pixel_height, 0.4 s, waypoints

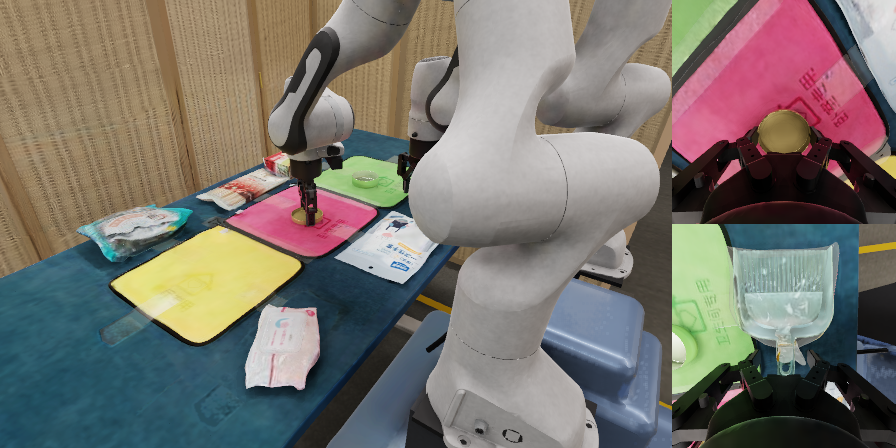R 218 482 978, 1 100 -1, 70 -1 -71, 74. L -70 508 916, 0 100 -2, 23 -2 -97, 75. Camera 520, 0 50 86, 100 0 0

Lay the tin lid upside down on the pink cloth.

R421196034501501501499 L309215011502498500460
